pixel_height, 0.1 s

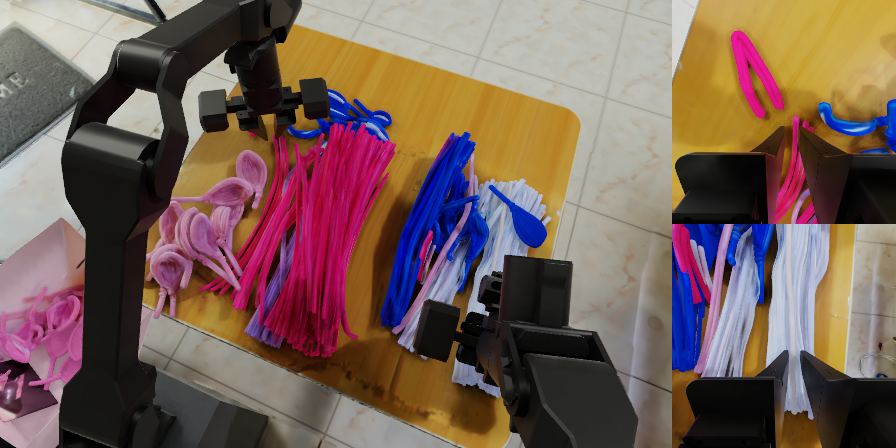R 191 582 114, 12 92 36, 96 -1 -29, 11. L -105 604 443, -1 100 0, 99 1 16, 12. Camera 626, 0 91 42, 100 0 0

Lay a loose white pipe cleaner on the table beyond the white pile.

R487338043 L272136017500500500499
